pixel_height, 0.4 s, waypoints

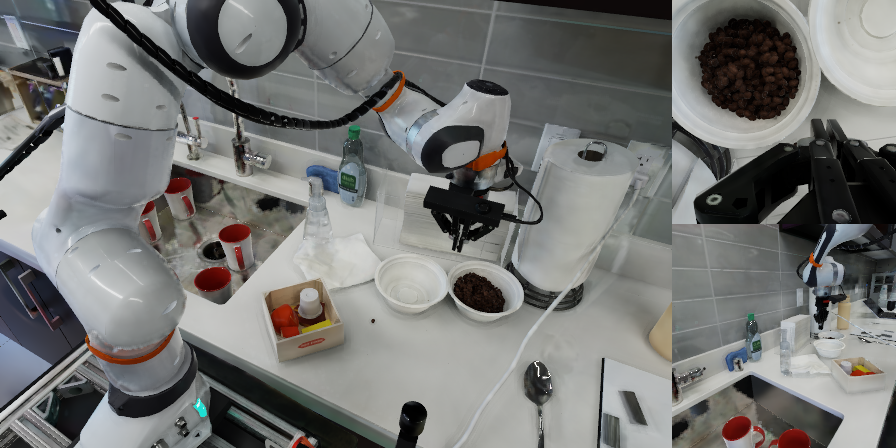R 256 618 696, 4 100 1, -89 3 46, 7. Camera 733, 0 63 78, 100 0 0

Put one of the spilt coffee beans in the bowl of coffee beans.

R475270095500500499493
